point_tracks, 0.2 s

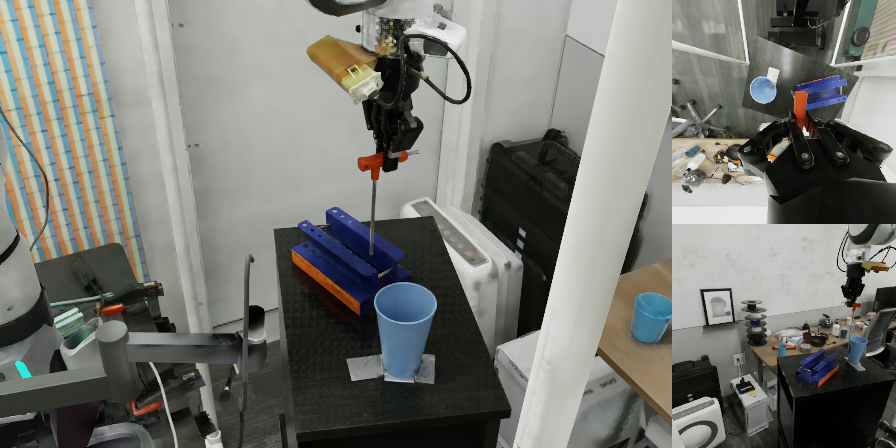R 71 -91 1085, -3 83 55, -43 -51 74, 18. Camera 884, -1 -81 -59
0: (392.7, 79.8, 1.018)
1: (393.1, 165.6, 1.071)
2: (380.2, 153.6, 1.099)

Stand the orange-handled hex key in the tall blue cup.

0: (418.4, 102.4, 0.977)
1: (414.1, 186.6, 1.038)
2: (406.9, 179.3, 1.053)
